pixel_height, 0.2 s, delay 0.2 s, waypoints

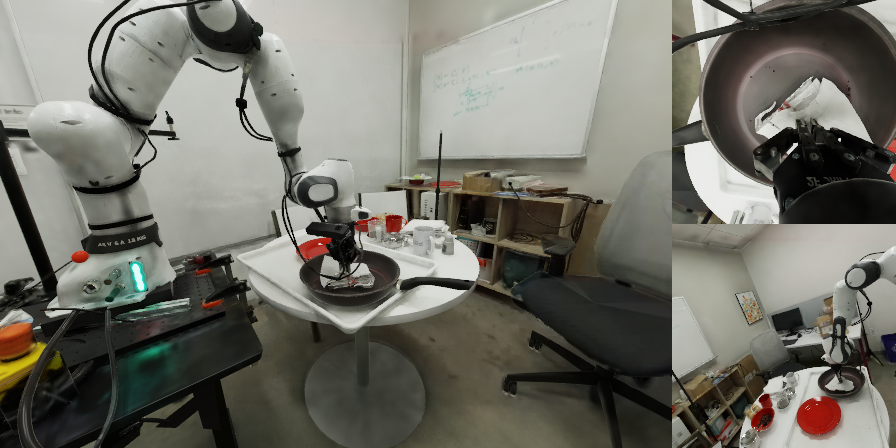R 10 365 726, 2 100 -1, -80 2 60, 10. Camera 415, -2 28 96, 100 5 0

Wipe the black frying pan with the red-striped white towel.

R334269046502499502490
